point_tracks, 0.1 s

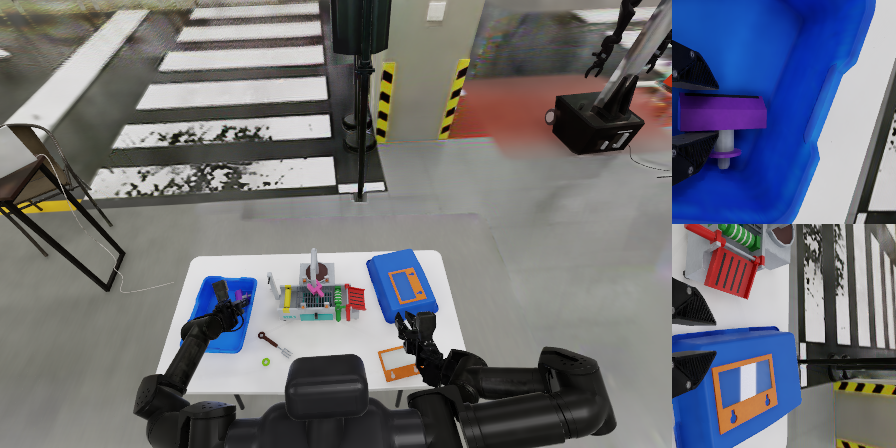R 230 317 1116, -12 -29 95, 99 -7 11, 22. L -413 338 1393, -8 3 100, 94 -32 9, 38. Camera 1304, -2 -64 -77
0: (415.6, 338.5, 1.003)
1: (397.2, 317.1, 1.114)
2: (409.0, 315.9, 1.118)
10: (232.9, 309.4, 1.274)
11: (245.9, 300.7, 1.396)
12: (232.8, 305.2, 1.391)

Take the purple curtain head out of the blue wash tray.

0: (415.5, 338.5, 1.003)
1: (397.1, 317.1, 1.114)
2: (408.9, 315.9, 1.119)
10: (232.8, 309.2, 1.274)
11: (245.3, 300.7, 1.396)
12: (233.2, 304.9, 1.391)
